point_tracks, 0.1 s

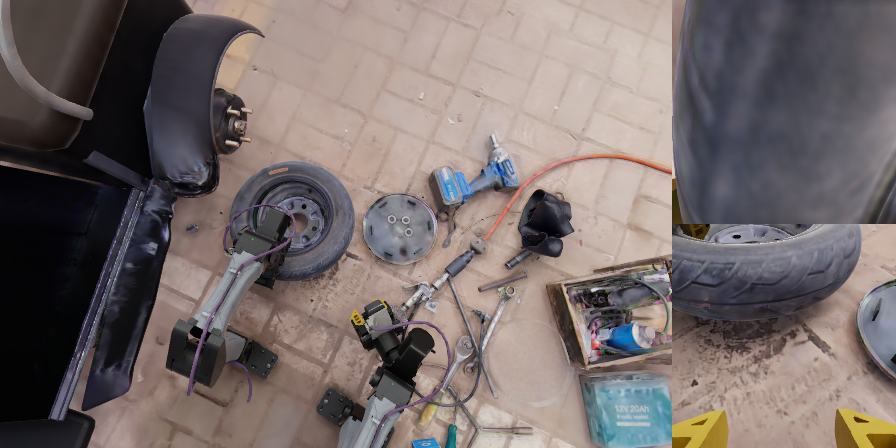R 73 205 1124, -42 -65 63, 88 -46 10, 42. L -161 100 1207, 2 21 98, 33 -92 19, 78. Camera 1295, -1 -21 -98
0: (390.6, 349.4, 1.048)
1: (355.0, 314.8, 1.121)
2: (377.5, 302.4, 1.127)
10: (266.3, 255.9, 1.090)
11: (280.7, 245.1, 1.216)
12: (267.3, 280.4, 1.197)

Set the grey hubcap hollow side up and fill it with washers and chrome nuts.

0: (390.6, 349.4, 1.048)
1: (354.9, 314.9, 1.121)
2: (377.5, 302.4, 1.127)
10: (268.1, 246.9, 1.081)
11: (281.2, 239.5, 1.203)
12: (273.2, 262.1, 1.196)
